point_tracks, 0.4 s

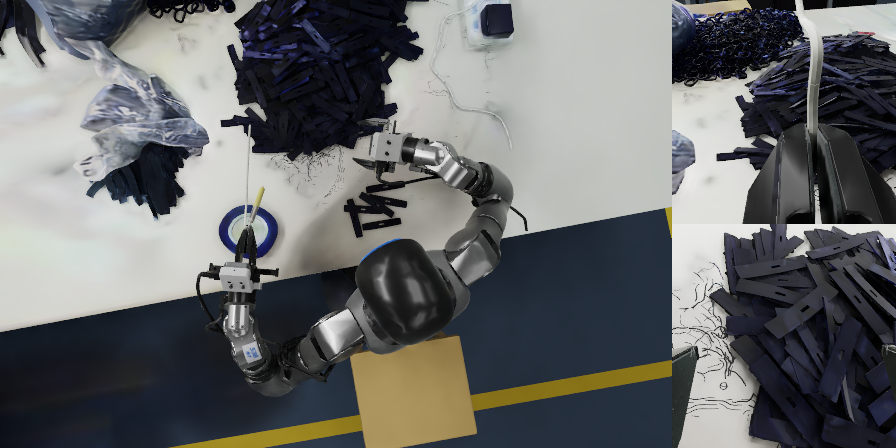R 50 -168 951, -84 -23 49, 13 -96 -23, 69. L -161 14 854, 7 -99 14, 100 7 1, 3. Camera 1112, 1 -6 -100
0: (414.7, 150.8, 0.893)
1: (357.3, 163.3, 0.961)
2: (363.6, 119.7, 0.941)
10: (242.2, 297.3, 0.837)
11: (254.5, 231.8, 0.854)
12: (242.2, 230.9, 0.854)

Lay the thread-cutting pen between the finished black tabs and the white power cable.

0: (383.8, 164.7, 0.892)
1: (330.7, 180.4, 0.962)
2: (327.5, 141.2, 0.931)
10: (253.9, 254.0, 0.853)
11: (272.0, 191.4, 0.865)
12: (261.4, 189.5, 0.865)
